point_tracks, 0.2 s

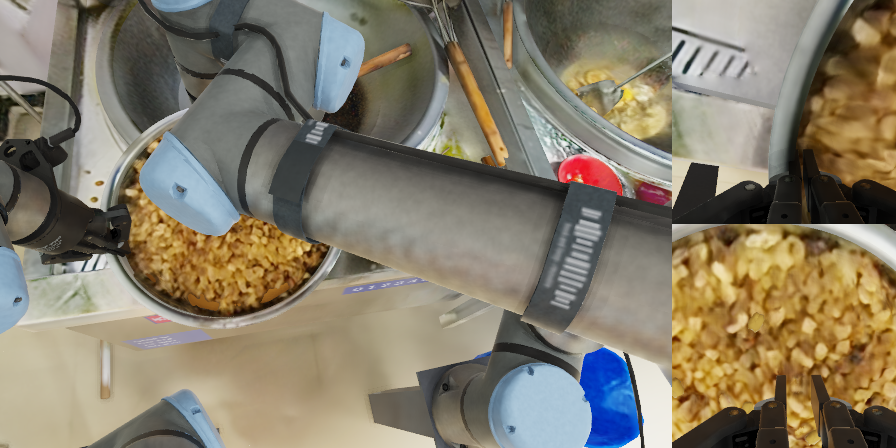R -151 -105 615, -10 35 93, 97 -19 18, 18. L -322 35 600, 11 29 95, 89 -46 4, 4. Camera 755, 10 -40 -91
0: (225.1, 106.6, 0.503)
1: (224.7, 157.4, 0.612)
2: (250.0, 153.4, 0.619)
10: (58.1, 223.8, 0.486)
11: (127.4, 243.8, 0.600)
12: (112.8, 251.3, 0.599)

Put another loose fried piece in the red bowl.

0: (196.2, 128.6, 0.483)
1: (201.3, 177.4, 0.591)
2: (227.2, 171.4, 0.599)
10: (58.1, 223.6, 0.486)
11: (126.2, 244.4, 0.600)
12: (114.0, 250.5, 0.599)
